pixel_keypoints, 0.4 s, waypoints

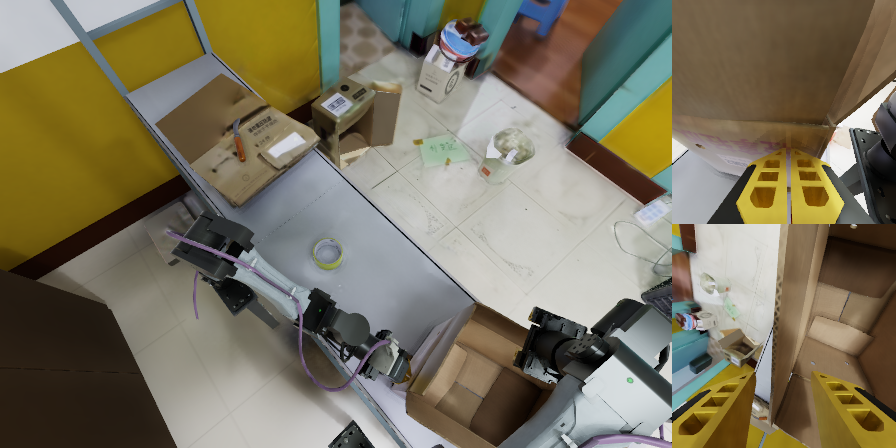R 347 202 581, 12 11 99, -39 92 -5, 50. L 144 313 676, 82 58 3, -53 77 -36, 0. Camera 914, 0 -44 -90

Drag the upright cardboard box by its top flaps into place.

R728692547701646538685701531 L522674501567729502571715502
